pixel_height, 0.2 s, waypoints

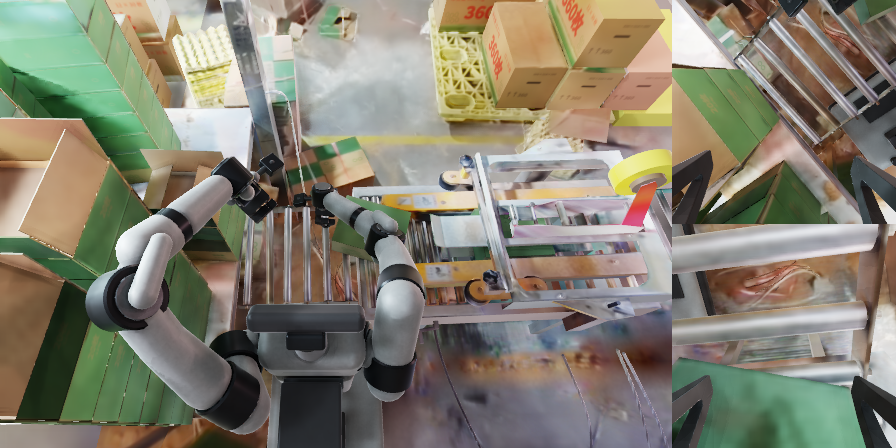R -35 1204 674, 1 100 1, 7 -1 100, 90. L -210 837 510, 1 95 31, 72 21 -66, 89. Camera 1250, 0 88 47, 100 0 0

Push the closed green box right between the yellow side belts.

R328219026499499502499 L253200412500500500499
